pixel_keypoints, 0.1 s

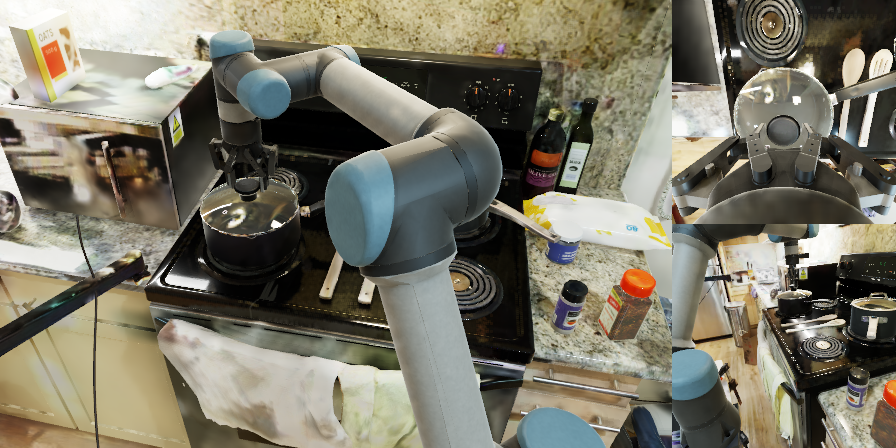R -181 -84 1144, 0 79 62, 98 13 -17, 58. Camera 806, 0 -78 -62

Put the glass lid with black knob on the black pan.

R405347488390422491435431488
